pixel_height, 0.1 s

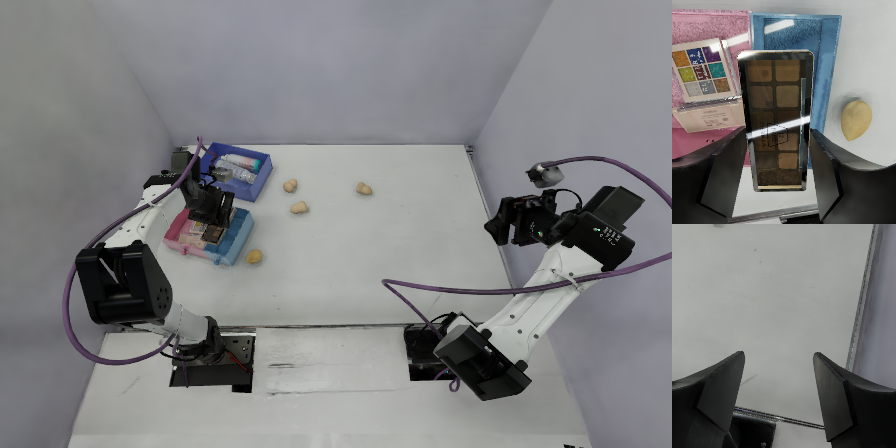R 383 556 346, -18 57 80, 97 -1 22, 61. L -331 734 448, 10 92 38, 97 0 -25, 52. Camera 855, 1 86 52, 100 -2 0

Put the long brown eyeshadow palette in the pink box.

R502222300500500500501 L204214134504504500460
